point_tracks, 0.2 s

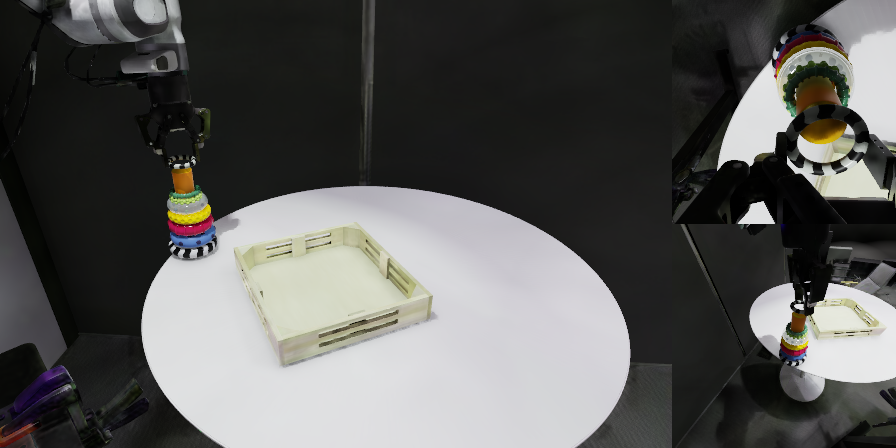R -311 -128 893, 5 93 36, 83 -24 50, 59. Camera 522, 0 -88 -47
0: (170.5, 98.7, 0.850)
1: (161.2, 163.7, 0.874)
2: (200.8, 157.2, 0.913)

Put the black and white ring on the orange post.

0: (168.7, 98.9, 0.854)
1: (164.9, 162.9, 0.883)
2: (195.4, 157.8, 0.911)
